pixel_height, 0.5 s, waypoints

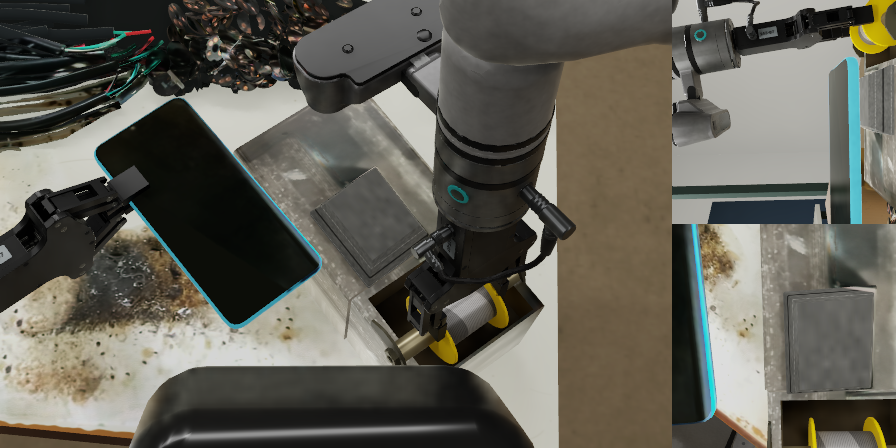R 113 627 233, 8 99 -12, 81 0 58, 48. L -113 590 292, 78 0 63, 0 100 0, 7. Camera 768, 4 91 42, 100 -4 0

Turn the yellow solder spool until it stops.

R435275131470500479496 L130190178500500500493
